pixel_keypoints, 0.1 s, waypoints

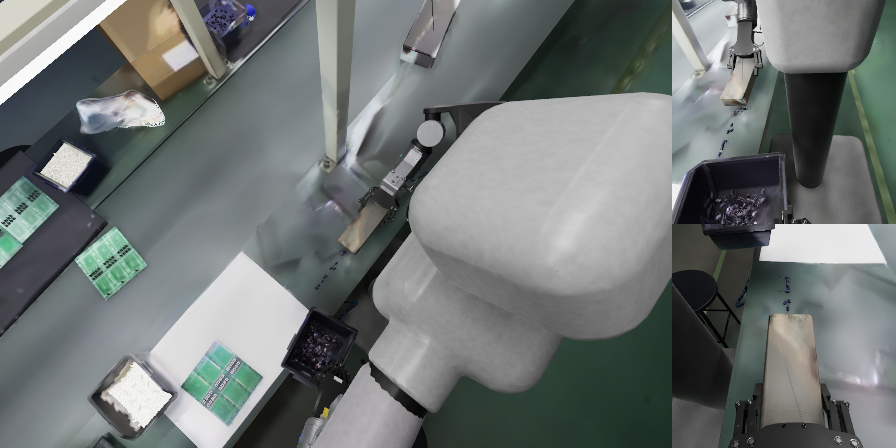R 99 -24 857, -48 74 47, -78 -61 15, 62. L 11 318 724, 30 -54 79, 87 48 0, 2. Camera 873, 0 -25 -97

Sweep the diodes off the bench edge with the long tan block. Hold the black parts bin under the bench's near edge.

R572423508552484510540470503 L500797497521721497516716497
